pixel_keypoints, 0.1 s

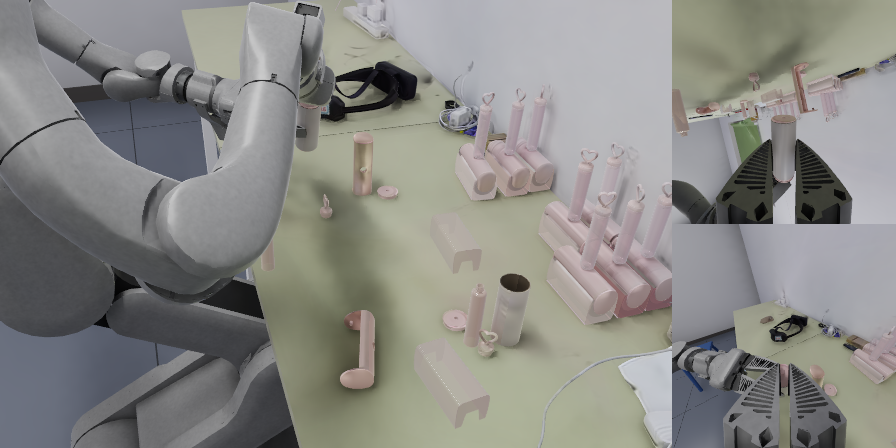R -40 -223 1116, 9 -5 99, 97 22 -8, 14. L -54 -180 1176, 88 31 -36, 47 -66 58, 41. Camera 677, 0 -82 -57

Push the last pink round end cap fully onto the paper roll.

R464289503463305503485313503 L414322499476336494463357502
